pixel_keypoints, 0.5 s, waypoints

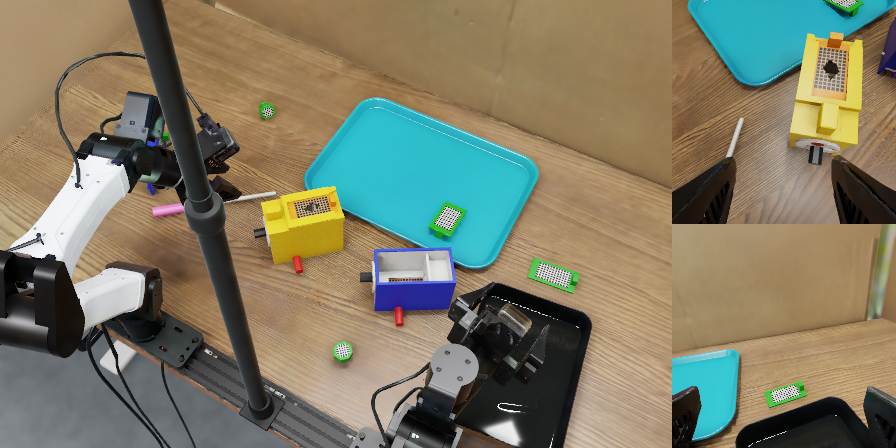R 257 123 956, 67 -61 43, 74 60 -30, 90. L -181 -72 1116, 67 12 73, 43 75 -51, 56. Camera 1067, -1 -56 -83

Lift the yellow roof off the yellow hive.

L339429506403487500397438500
